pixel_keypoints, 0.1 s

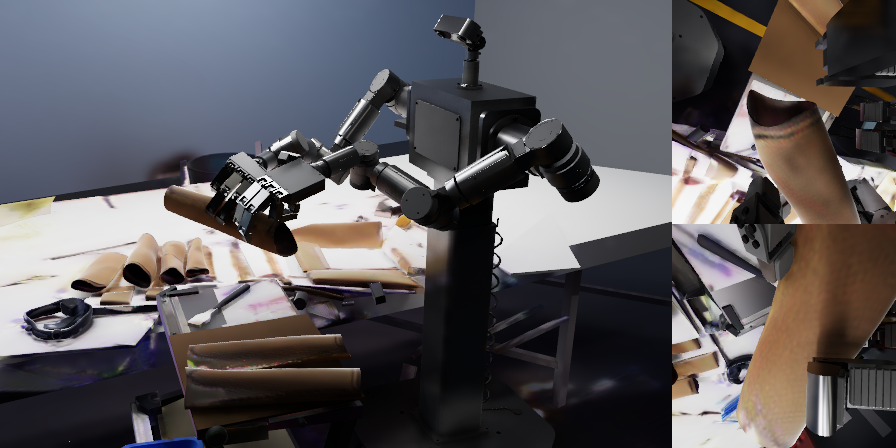R -256 -22 1778, -42 90 10, 54 16 83, 66, tips -58 -56 143, -81 -136 145, -53 -148 140, -6 -91 65. L -159 -16 1710, -31 64 70, -41 58 -71, 100, tips -59 59 143, -82 171 130, -61 198 127, -11 105 32. Camera 822, 0 -94 -34

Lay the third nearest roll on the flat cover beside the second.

R414412496390478507399482483t500500500i500501500m500500500r500500499 L445436500418512499444465501t500501500i500500500m500500500r500500500
